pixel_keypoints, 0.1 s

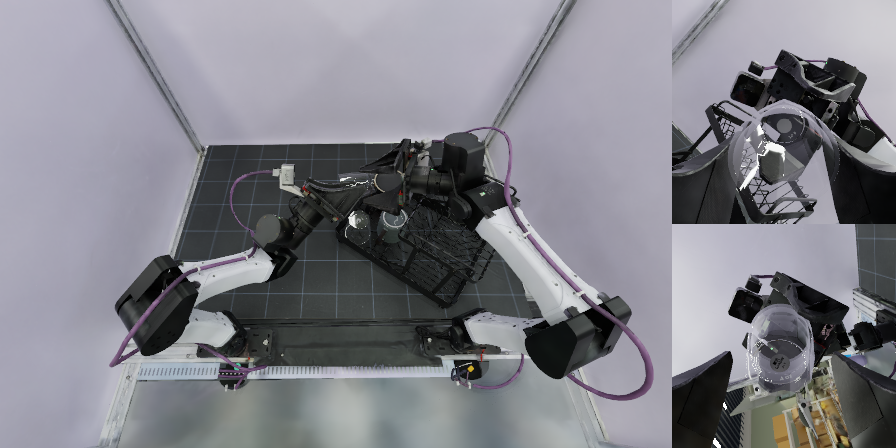R 67 -84 611, -91 -17 39, 17 70 69, 79. L 44 -80 613, 66 -73 -15, 8 27 -96, 61. Camera 856, -2 -50 -87

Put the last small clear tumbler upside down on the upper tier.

R588451505529411508532463500 L484505500521447534519442469
